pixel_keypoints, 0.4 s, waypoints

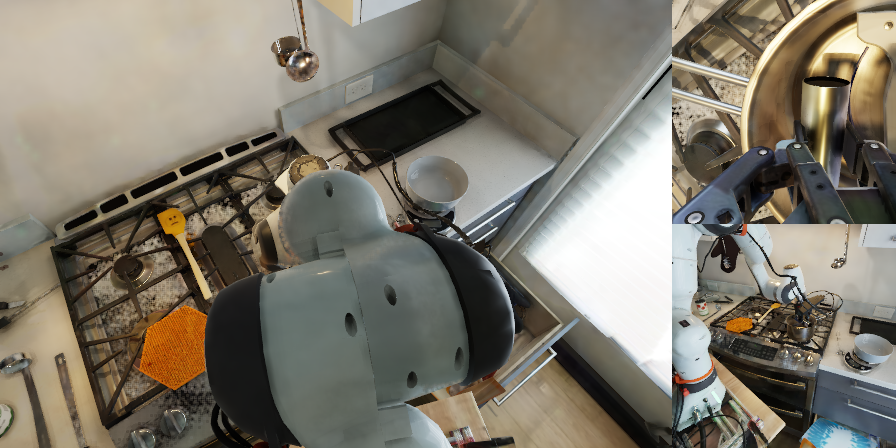R -49 -7 935, -1 23 97, 1 97 -23, 30. Camera 903, 0 -54 -84

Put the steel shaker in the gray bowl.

R479453395481469405481482412
